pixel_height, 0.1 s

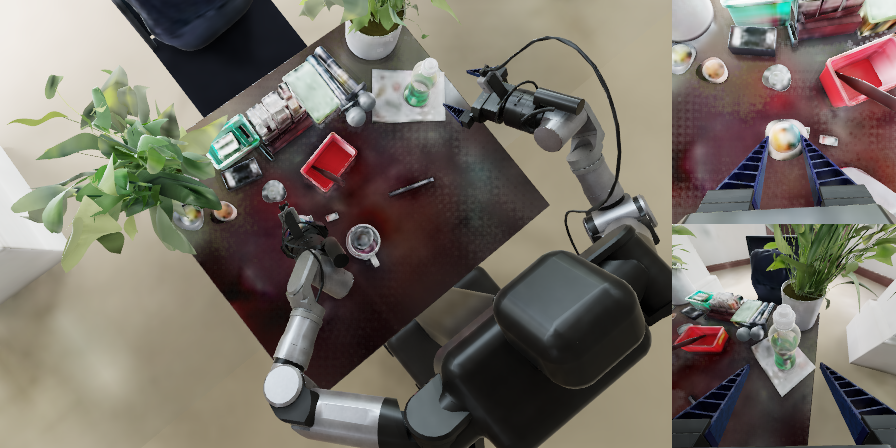R 305 1210 441, -69 53 49, 58 0 81, 103. L -99 1334 104, -27 84 47, 86 -1 51, 47. Camera 1415, 0 100 8, 100 0 0

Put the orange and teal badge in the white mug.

R458088206500500500501 L320229113480502489484
